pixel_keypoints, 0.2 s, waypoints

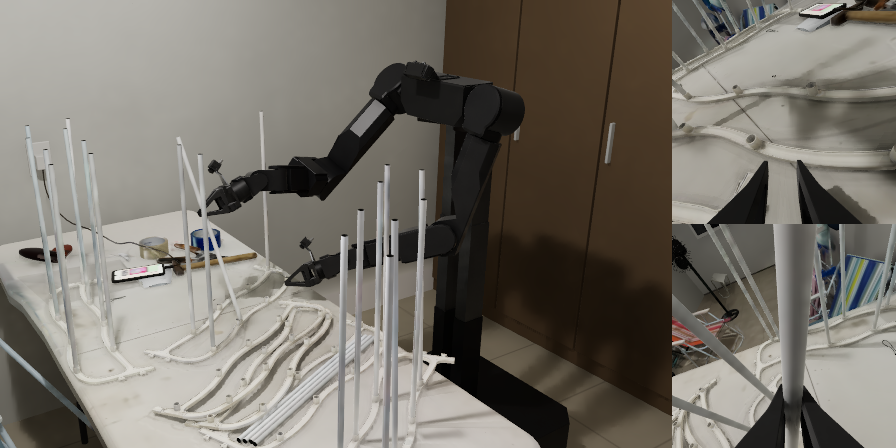R -352 -30 1851, -80 51 -32, -39 -4 92, 10. L -138 171 2068, -93 37 7, 6 -3 100, 22. Camera 921, 0 -94 -34

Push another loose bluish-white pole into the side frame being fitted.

R406449500369483502366483497 L489561498454584504451588500
